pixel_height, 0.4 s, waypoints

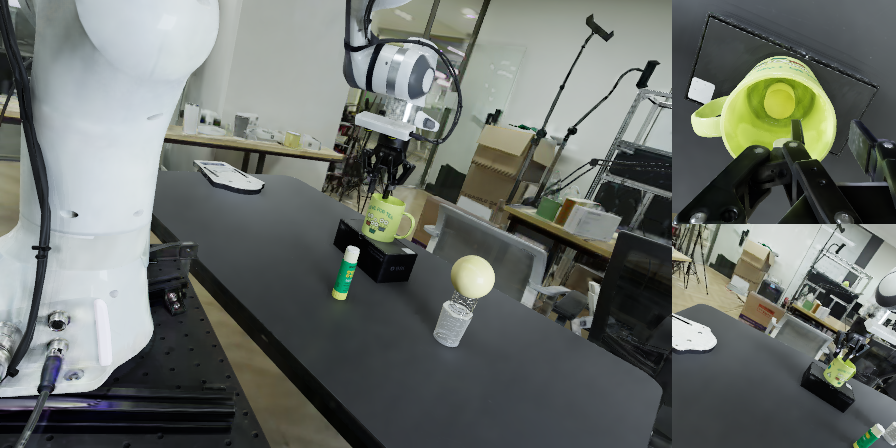R 168 219 955, 1 100 -1, -81 2 59, 36. Camera 398, 9 32 94, 96 -26 0

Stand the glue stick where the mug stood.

R378183211501500501499
